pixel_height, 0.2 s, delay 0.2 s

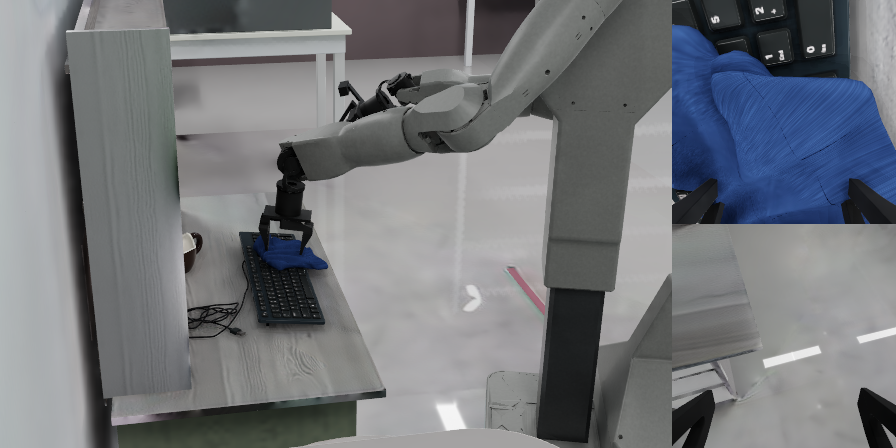R 9 717 2427, -77 60 20, 14 -15 98, 89. L -114 843 1942, -11 99 -2, 99 11 -2, 70. Base. Camera 879, 0 37 93, 100 0 0

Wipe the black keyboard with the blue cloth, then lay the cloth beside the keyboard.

R339132162500500500500 L284251035500500500493 B500500500
